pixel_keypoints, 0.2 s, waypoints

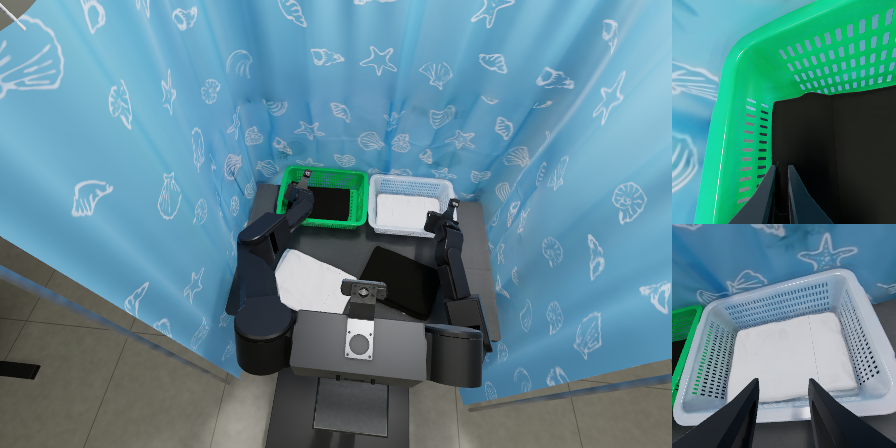R 350 -32 1245, -5 -45 89, 95 26 19, 36. L -172 -137 1439, -30 -27 92, 87 31 38, 9. Camera 1257, 2 -51 -86

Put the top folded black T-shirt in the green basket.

R608510500591485501603489499 L466464506462458505458455508
